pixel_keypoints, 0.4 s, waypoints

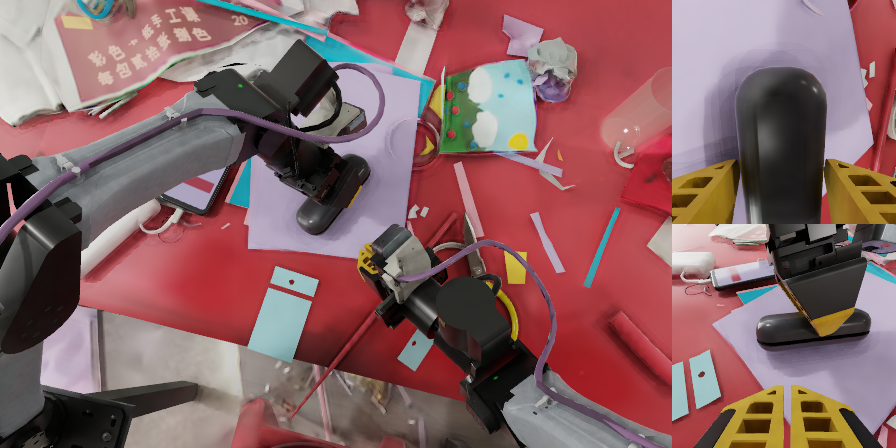R 42 38 682, -63 -55 54, 73 -66 17, 0. L -5 -53 734, 46 32 83, 72 42 -56, 50. Camera 736, 2 -25 -97

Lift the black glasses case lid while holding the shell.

R600634500526554499539534500 L450387489516458490482430488
